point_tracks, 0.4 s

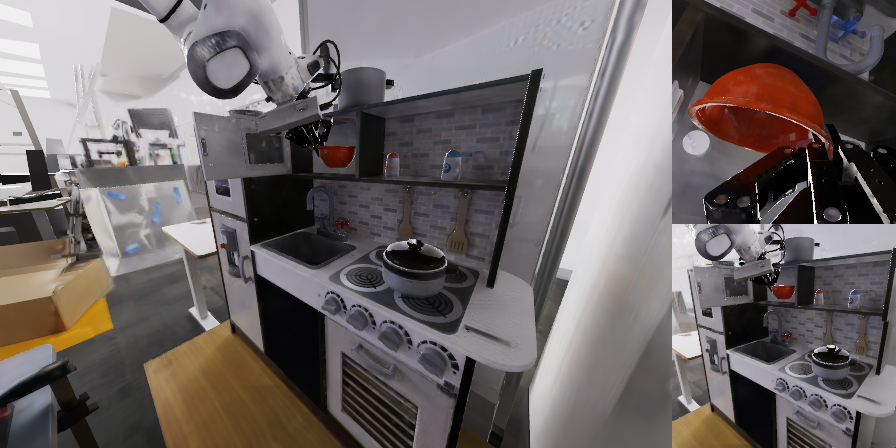R -44 -204 591, 34 46 82, -94 12 32, 8. Camera 324, -1 -96 -29
0: (299.5, 111.6, 0.493)
1: (325.0, 149.1, 0.587)
2: (315.5, 151.5, 0.596)

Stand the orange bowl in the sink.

0: (300.0, 112.6, 0.496)
1: (323.9, 150.0, 0.591)
2: (317.2, 151.7, 0.598)
